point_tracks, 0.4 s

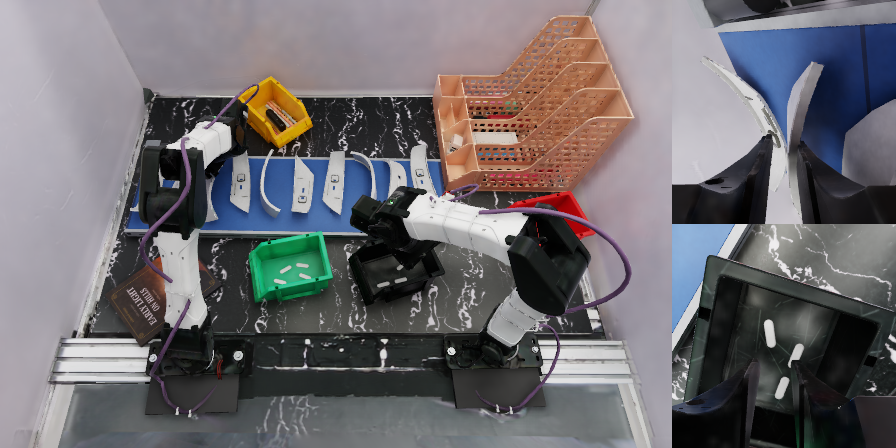R 160 66 950, 41 16 90, 59 70 -40, 21. L -363 -136 1074, -70 8 71, 60 61 52, 16. Camera 946, 1 -49 -87
0: (392.9, 248.5, 0.842)
1: (403.0, 247.6, 0.958)
2: (415.5, 261.4, 0.942)
10: (213.2, 160.1, 0.989)
11: (194.7, 173.9, 1.084)
12: (183.3, 164.0, 1.065)

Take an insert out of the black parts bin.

0: (388.9, 258.5, 0.894)
1: (397.9, 255.6, 1.010)
2: (410.0, 269.3, 0.994)
10: (199.1, 148.3, 0.923)
11: (191.3, 165.6, 1.031)
12: (173.7, 153.5, 1.010)
